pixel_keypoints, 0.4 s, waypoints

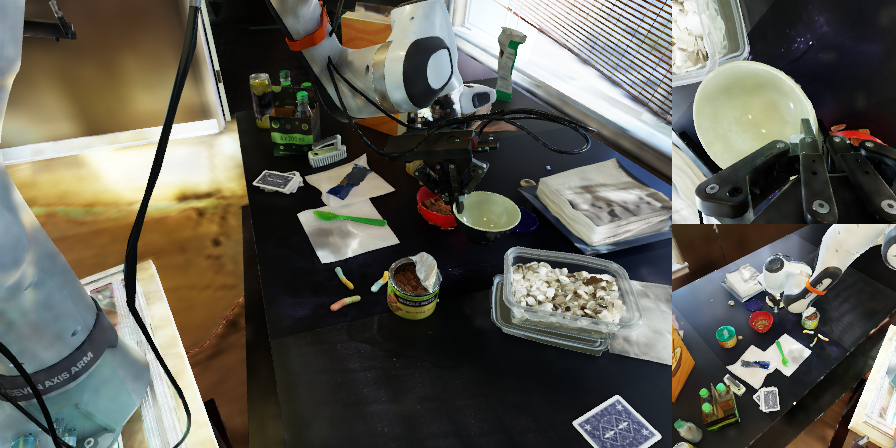R 222 -34 741, 31 82 48, -81 -4 59, 6. Camera 553, -3 -77 -64

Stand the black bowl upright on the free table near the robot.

R609317371625426377614426377
